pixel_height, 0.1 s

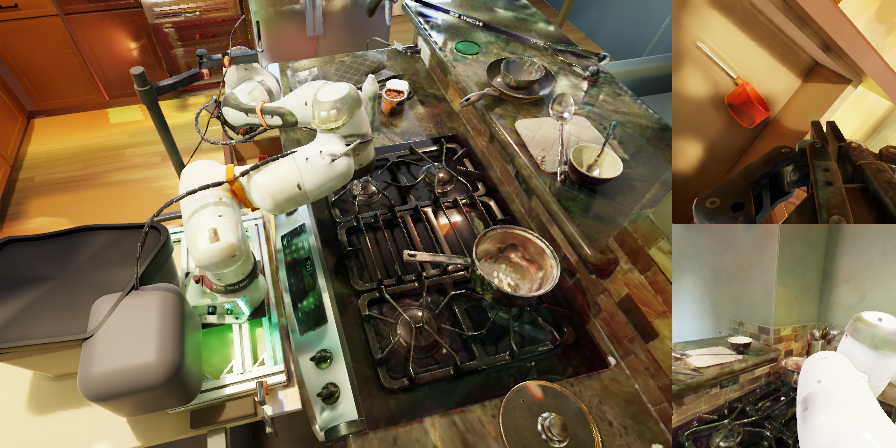R -317 920 1076, -15 96 22, -78 -25 58, 7. Camera 1105, 0 80 60, 100 0 0

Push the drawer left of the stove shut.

R229131198491522516499
